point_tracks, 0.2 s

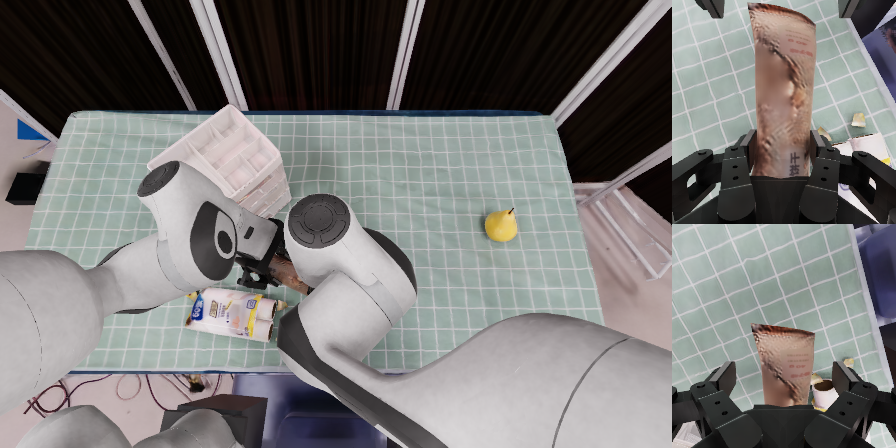R -20 112 698, 0 36 93, -37 87 -33, 85. L -116 93 749, 38 48 79, -37 86 -34, 44. Camera 869, 1 -36 -93
0: (323.8, 266.7, 0.586)
1: (335.4, 257.7, 0.716)
2: (315.0, 307.7, 0.681)
10: (246.6, 243.9, 0.654)
11: (273.3, 283.2, 0.738)
12: (286.5, 255.1, 0.760)

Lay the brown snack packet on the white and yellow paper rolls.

0: (352.2, 272.9, 0.541)
1: (359.1, 262.2, 0.670)
2: (338.6, 316.0, 0.635)
10: (224.4, 254.4, 0.653)
11: (253.6, 292.5, 0.737)
12: (267.4, 264.3, 0.759)
